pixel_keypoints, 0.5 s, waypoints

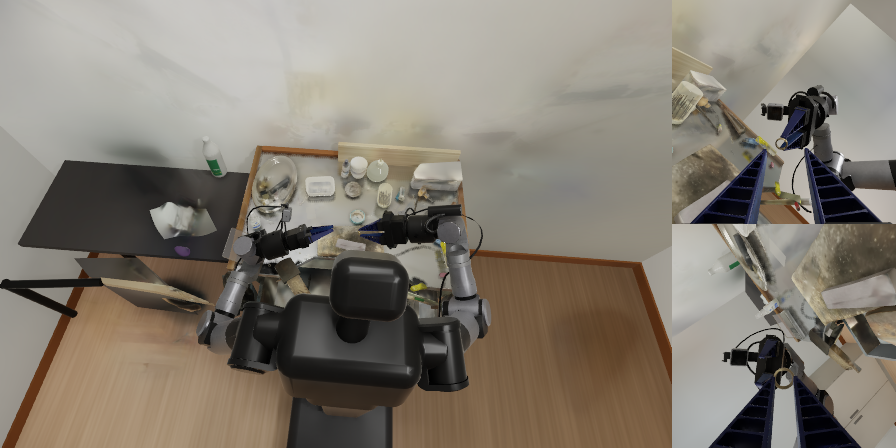R 87 27 1209, -88 1 48, 22 89 39, 20. L -19 14 1199, 94 -33 -9, 1 27 -96, 40. Camera 1240, 1 -49 -87

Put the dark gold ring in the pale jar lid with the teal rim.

R558508504524510516527519512 L439525493472506493472498501
